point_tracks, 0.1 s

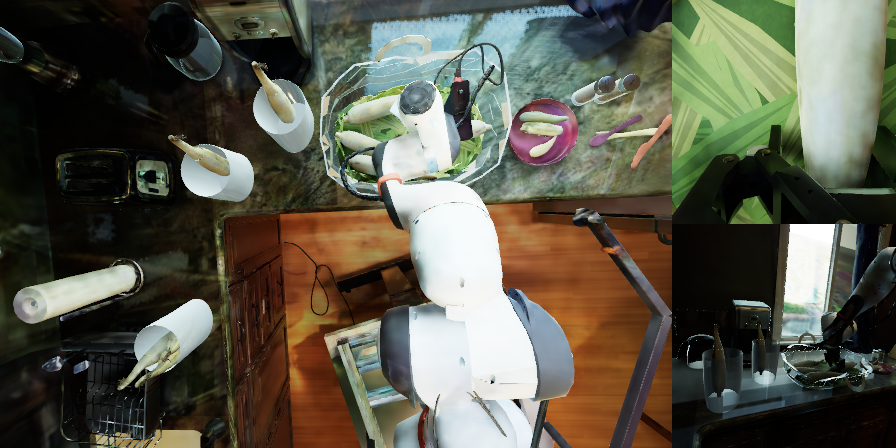R 285 -267 829, 39 -9 92, 10 99 6, 66. Camera 1066, -7 6 -100
0: (427.5, 125.6, 0.719)
1: (429.9, 120.4, 0.826)
2: (432.2, 149.5, 0.831)

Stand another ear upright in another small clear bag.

0: (427.6, 126.2, 0.718)
1: (430.1, 121.7, 0.825)
2: (432.3, 149.4, 0.830)
